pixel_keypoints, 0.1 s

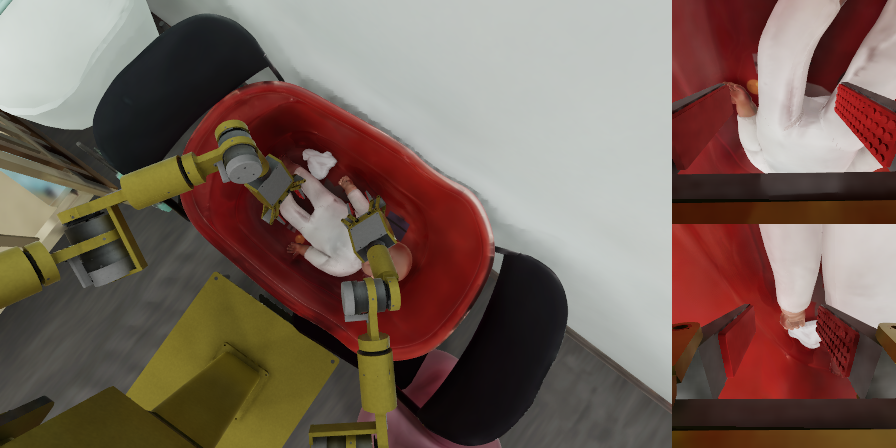R 62 -57 1035, -13 -55 83, -82 53 22, 48. L -119 -41 1059, 22 37 90, 59 -79 18, 77. Camera 1142, 0 -10 -100

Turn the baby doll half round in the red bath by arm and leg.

R531505509536456507511478509 L441449507469455507446500506
